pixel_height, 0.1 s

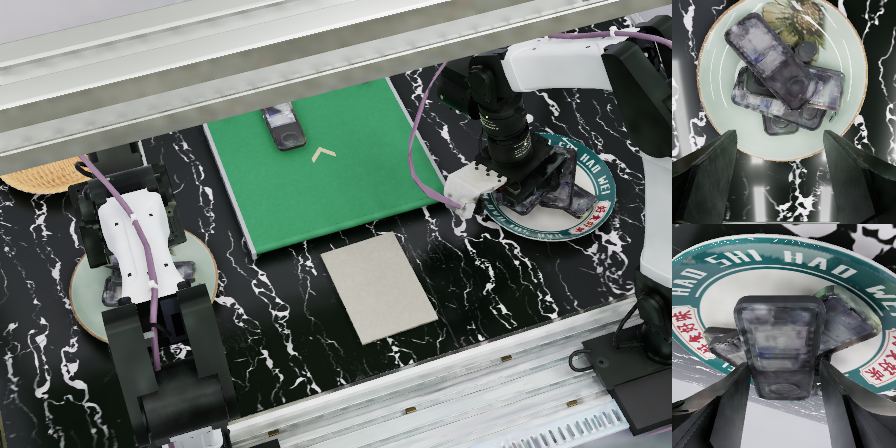R 282 1147 953, 24 97 -4, -67 20 71, 46. L -254 1062 774, -19 83 53, 94 0 34, 64. Camera 1198, 0 80 61, 100 0 0

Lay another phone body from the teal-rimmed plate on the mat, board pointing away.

R537176058500500500455 L135246136500500500501
